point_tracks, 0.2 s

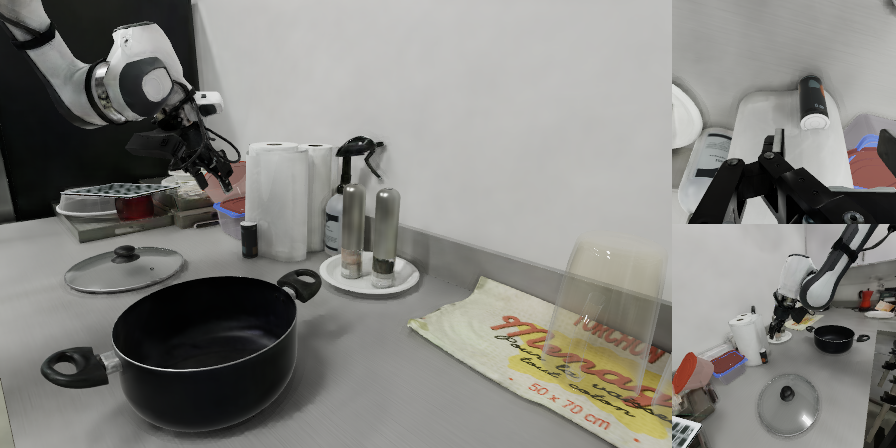R -266 -78 876, 21 75 63, -85 -18 49, 69. Camera 397, 2 -95 -30
0: (192.9, 141.1, 0.800)
1: (230.6, 191.5, 0.854)
2: (202.6, 186.1, 0.897)

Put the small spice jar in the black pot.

0: (205.3, 154.4, 0.839)
1: (241.6, 201.0, 0.894)
2: (214.4, 195.6, 0.938)
